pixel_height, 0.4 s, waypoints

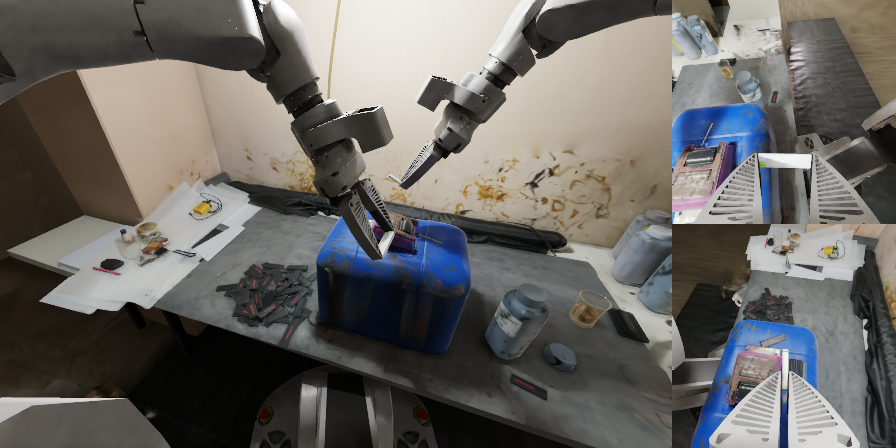R 161 256 575, -47 87 14, 20 -5 98, 7. L 79 279 385, 49 85 -18, -41 5 -91, 68. Base. Camera 615, 0 54 84, 100 0 0

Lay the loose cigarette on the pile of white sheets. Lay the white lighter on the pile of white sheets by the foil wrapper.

R406182359500500500501 L381239336500500500497 B506519511
